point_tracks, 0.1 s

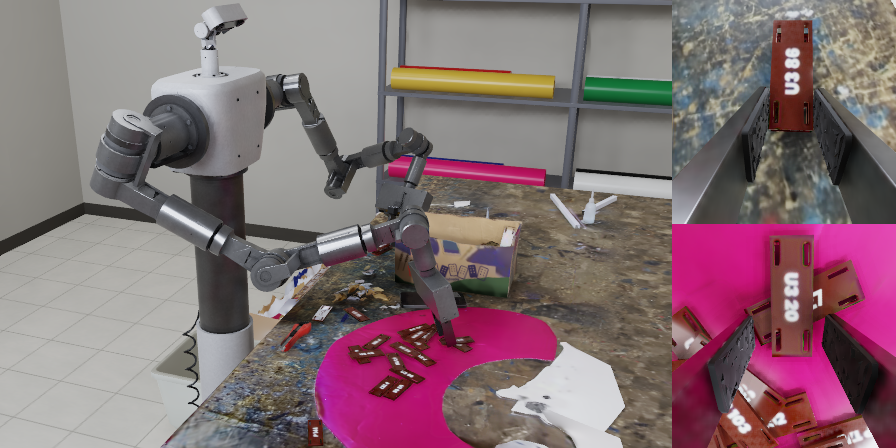R 258 260 1755, 29 87 40, 23 34 -91, 44. L 162 51 2314, -37 92 -15, -76 -20 61, 27. Camera 868, 0 -94 -34
0: (434.1, 292.7, 1.707)
1: (441.5, 329.1, 1.784)
2: (451.7, 342.1, 1.726)
10: (402.4, 205.0, 2.332)
11: (382.5, 239.0, 2.328)
12: (394.9, 242.3, 2.299)

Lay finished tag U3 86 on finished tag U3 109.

0: (434.0, 294.2, 1.708)
1: (441.7, 331.1, 1.783)
2: (451.1, 343.2, 1.728)
10: (402.4, 205.0, 2.332)
11: (380.4, 238.4, 2.333)
12: (397.1, 242.9, 2.294)
